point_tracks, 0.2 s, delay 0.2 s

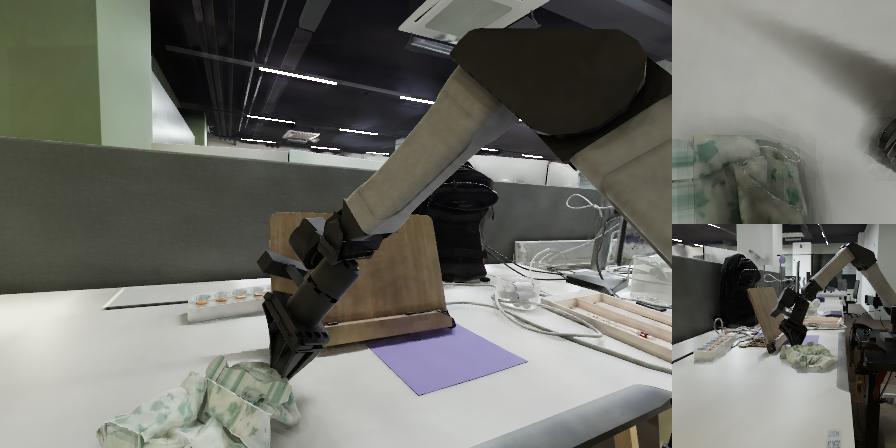R -83 227 400, -64 77 10, 52 33 79, 8. Camera 292, 5 -99 -10
0: (331.3, 320.9, 0.388)
1: (271.5, 383.0, 0.389)
2: (284.7, 380.7, 0.411)

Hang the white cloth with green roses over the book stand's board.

0: (331.8, 313.8, 0.383)
1: (271.8, 373.4, 0.390)
2: (281.6, 372.4, 0.405)
